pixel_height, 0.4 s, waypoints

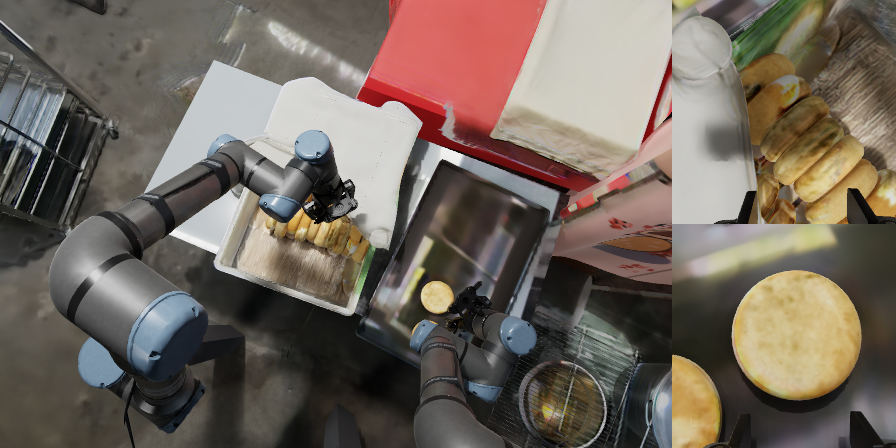R 339 1297 32, -18 96 19, 72 0 69, 63. L -7 1156 289, 12 97 -20, -88 1 -48, 58. Camera 1346, 0 98 22, 100 0 0

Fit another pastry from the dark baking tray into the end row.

R456312049500500500499 L380230210469435512501
